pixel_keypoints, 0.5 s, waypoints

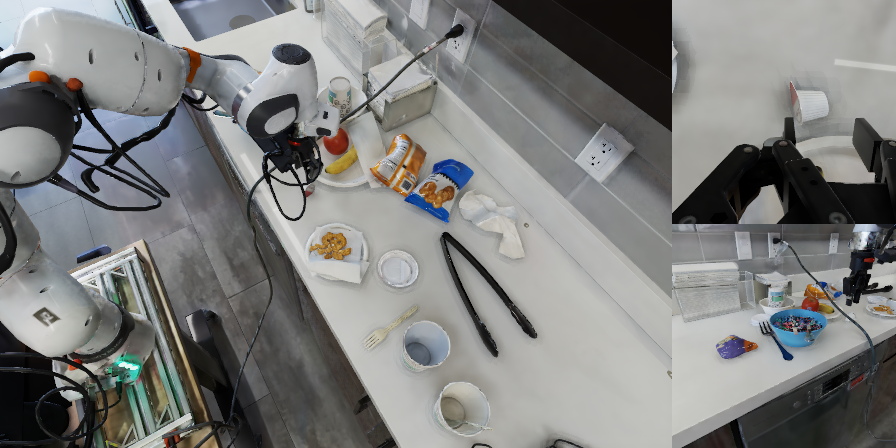R -80 -133 1006, 0 50 86, -59 -70 40, 47. Camera 880, 0 -51 -86

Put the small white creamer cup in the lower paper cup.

R467395544480453540460428538
